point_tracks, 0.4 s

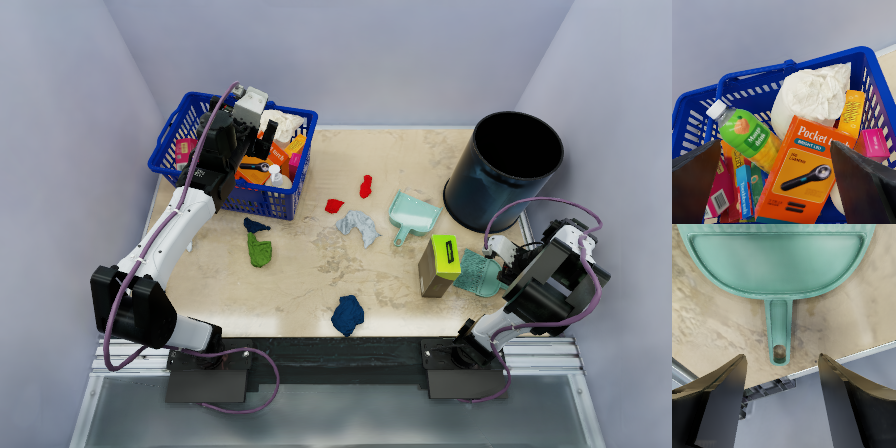R 481 154 980, -16 41 90, 44 -78 44, 60. L -207 -227 869, 14 -74 66, 92 35 20, 89. Camera 978, 1 -48 -88
0: (551.3, 268.9, 0.873)
1: (516.7, 296.2, 0.963)
2: (523.6, 270.0, 0.998)
10: (229.6, 157.9, 0.790)
11: (268.7, 134.9, 0.880)
12: (223.5, 116.3, 0.858)

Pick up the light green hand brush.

0: (546.7, 274.0, 0.894)
1: (513.5, 299.5, 0.986)
2: (520.9, 273.7, 1.020)
